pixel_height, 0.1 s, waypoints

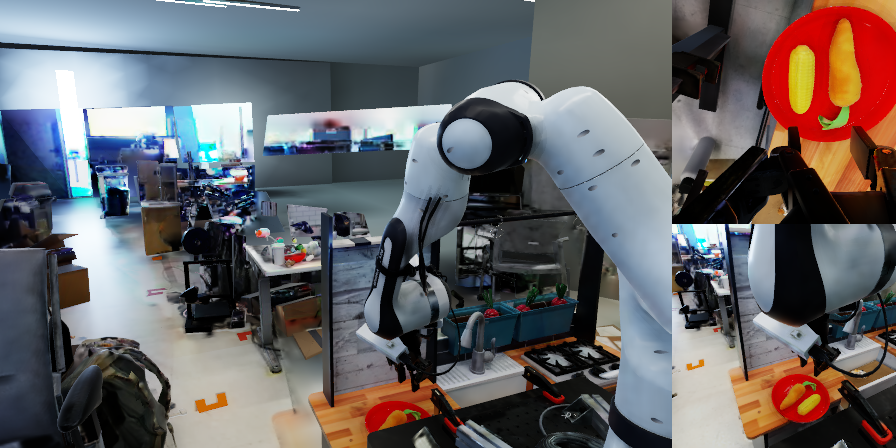R 178 600 910, 12 99 11, -60 -2 80, 42. Camera 763, 0 22 98, 100 0 0

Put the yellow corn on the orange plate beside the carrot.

R410382164499502497499
